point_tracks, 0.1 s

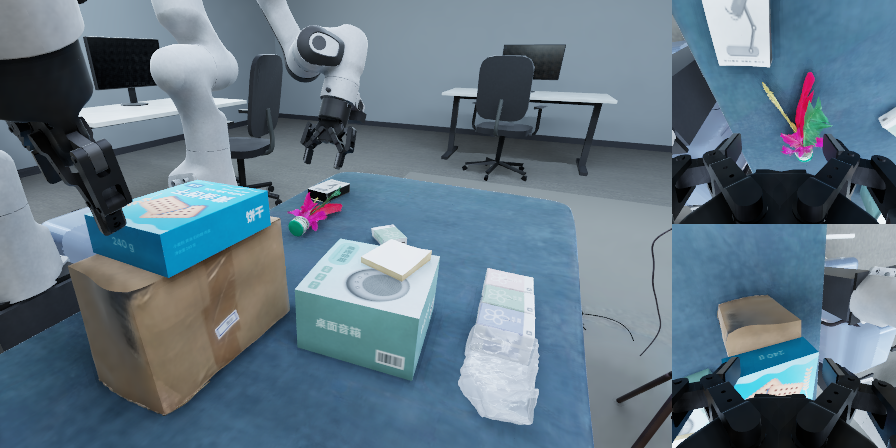R -239 -24 364, -16 66 73, -78 -54 32, 85. L -35 -150 957, -24 97 4, 83 23 -52, 85. Camera 373, 1 -91 -41
0: (30.7, 79.9, 0.276)
1: (117.0, 228.5, 0.348)
2: (54.1, 170.6, 0.381)
10: (333.7, 116.5, 0.952)
11: (339.5, 166.9, 0.929)
12: (305.5, 160.8, 0.984)

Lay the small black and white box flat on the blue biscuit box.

0: (30.7, 80.0, 0.277)
1: (117.1, 228.6, 0.348)
2: (54.1, 170.8, 0.381)
10: (336.0, 118.6, 0.991)
11: (340.2, 166.8, 0.966)
12: (307.8, 160.5, 1.021)
